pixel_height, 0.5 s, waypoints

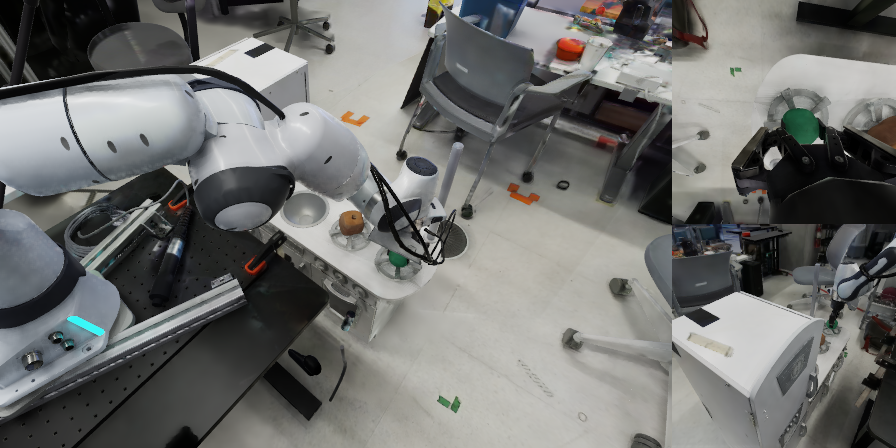R 183 851 563, 0 100 0, -85 0 52, 54. Camera 900, 0 78 62, 100 0 0

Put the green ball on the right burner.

R399254050500496501526
